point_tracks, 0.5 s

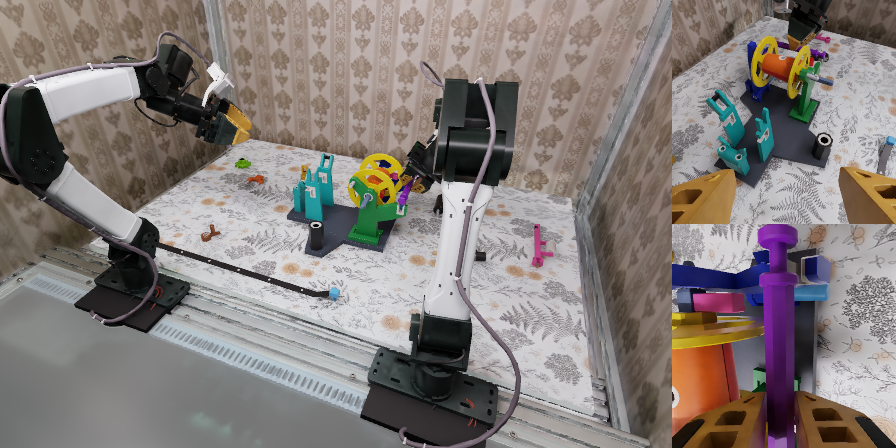R 174 -93 923, -37 46 81, 81 58 4, 14. L -194 -198 839, 90 30 32, 11 55 -83, 57. Camera 598, 0 -82 -58
0: (440.1, 153.5, 0.826)
1: (404.5, 180.1, 0.923)
2: (416.1, 188.7, 0.924)
10: (187.3, 108.4, 0.801)
11: (243.3, 137.4, 0.807)
12: (246.3, 124.6, 0.871)

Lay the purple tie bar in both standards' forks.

0: (438.9, 155.4, 0.825)
1: (406.0, 183.1, 0.923)
2: (412.9, 188.1, 0.924)
10: (187.3, 108.5, 0.801)
11: (243.3, 137.3, 0.807)
12: (246.3, 124.7, 0.870)
